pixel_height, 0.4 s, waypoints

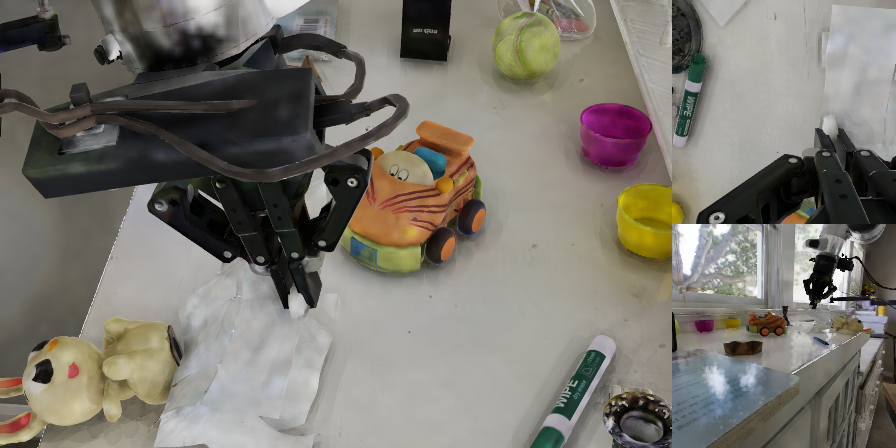R -22 398 441, 27 96 -3, -95 27 16, 9. Camera 487, 0 62 78, 100 0 0

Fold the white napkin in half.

R349333054502500522492
